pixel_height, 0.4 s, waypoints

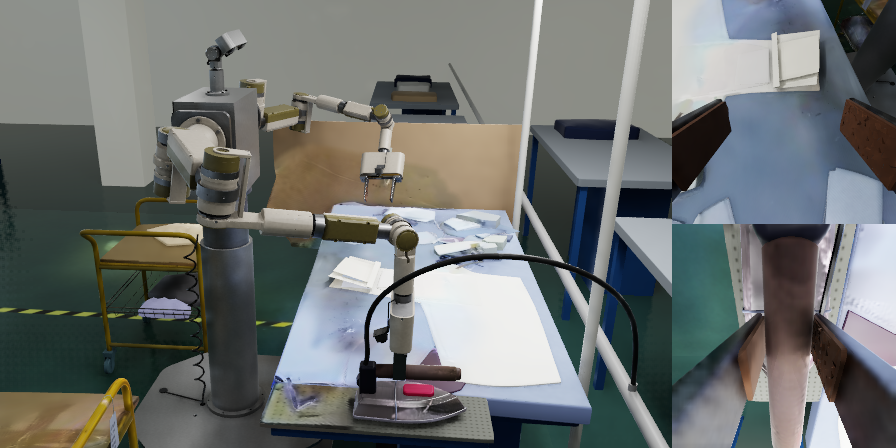R 135 764 1187, -1 100 0, 11 0 99, 30. L 146 673 2111, -13 71 -69, -96 7 26, 83. Camera 869, 0 34 94, 100 0 0

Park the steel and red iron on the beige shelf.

R399371102500500500470 L377199192500501500501
